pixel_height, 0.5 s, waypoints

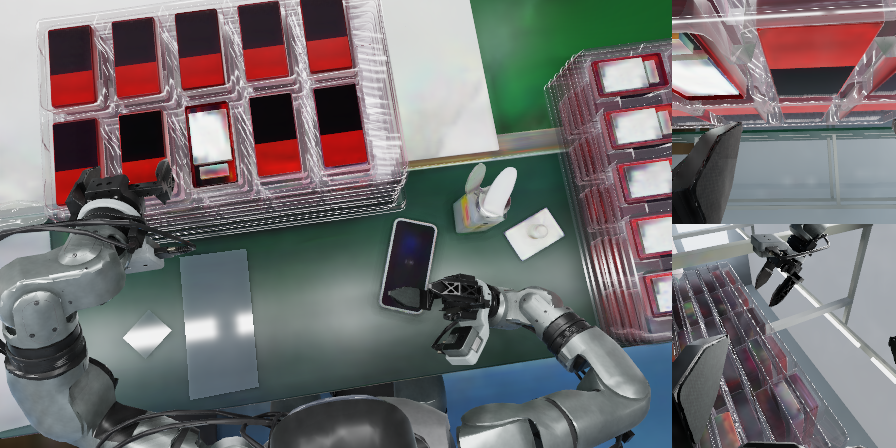R 105 672 26, -88 -46 10, 47 -88 9, 81. L -242 571 166, -11 67 74, -99 0 -14, 75. Camera 864, 0 99 17, 100 0 0

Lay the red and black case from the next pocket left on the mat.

R415291193500500500501 L138149259483499498501
